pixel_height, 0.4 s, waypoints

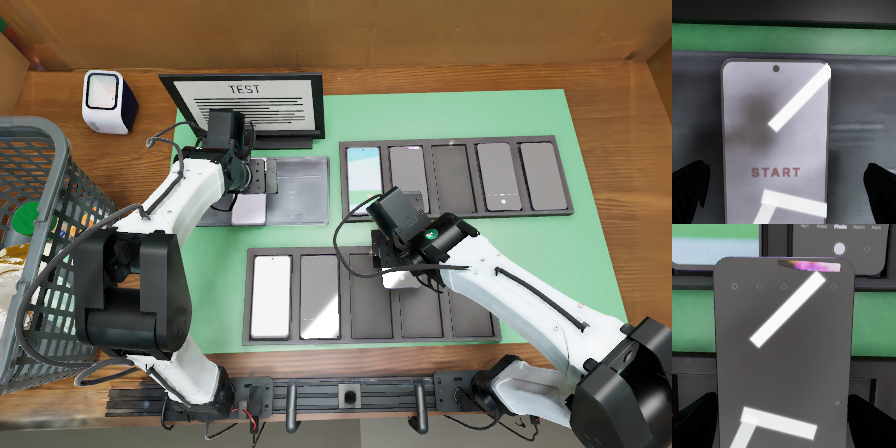R 125 712 203, 1 95 30, 100 -2 4, 76. L -185 738 356, 1 93 36, 100 -1 1, 94. Camera 791, 0 94 33, 100 0 0

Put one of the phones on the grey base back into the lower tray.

R430260086504501502488 L251189032496500501501
